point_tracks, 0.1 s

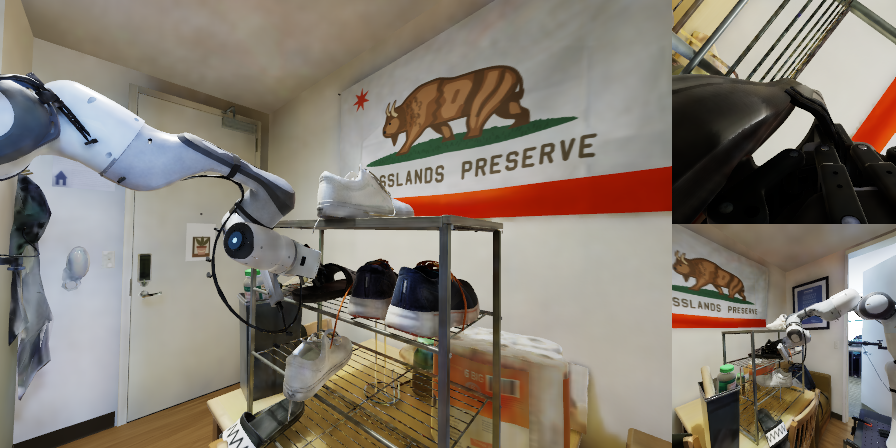R -36 136 796, 43 31 85, -40 -77 49, 9. Camera 601, 2 -100 3
0: (302.3, 262.2, 0.695)
1: (325.9, 274.1, 0.789)
2: (322.2, 265.7, 0.803)

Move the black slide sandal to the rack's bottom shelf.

0: (281.6, 254.7, 0.622)
1: (309.9, 266.6, 0.720)
2: (307.2, 260.4, 0.729)
